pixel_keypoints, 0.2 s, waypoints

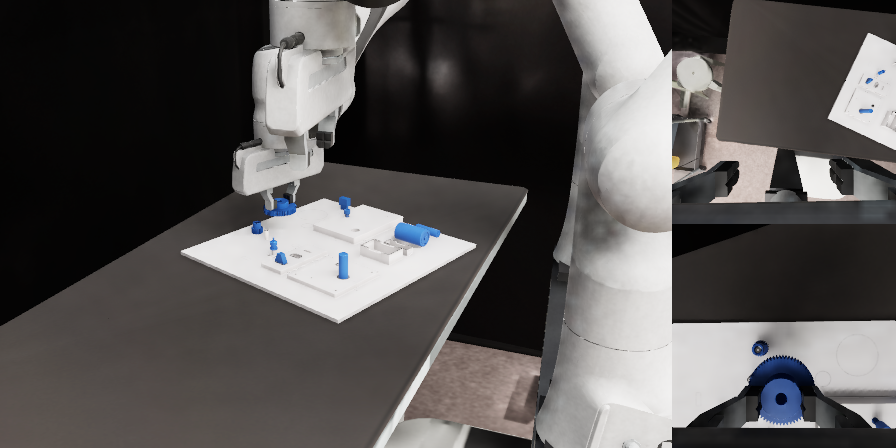R -104 -44 1366, 0 93 36, 68 -27 68, 32. L -25 -83 797, -1 93 36, 27 -35 90, 78. Camera 530, 0 -93 -37

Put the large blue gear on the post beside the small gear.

R431384483429480492438476476
